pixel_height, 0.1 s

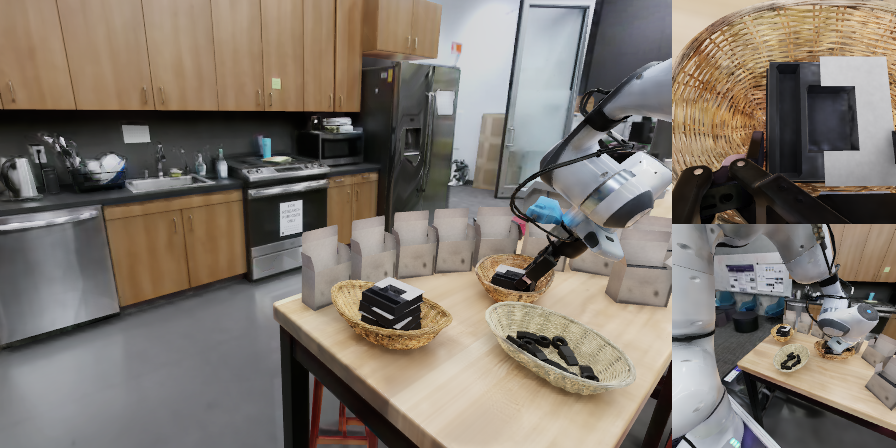R 437 381 775, -42 85 33, 61 0 79, 88. Camera 423, 0 31 95, 100 -1 0

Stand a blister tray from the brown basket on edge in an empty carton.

R522280041500500500498
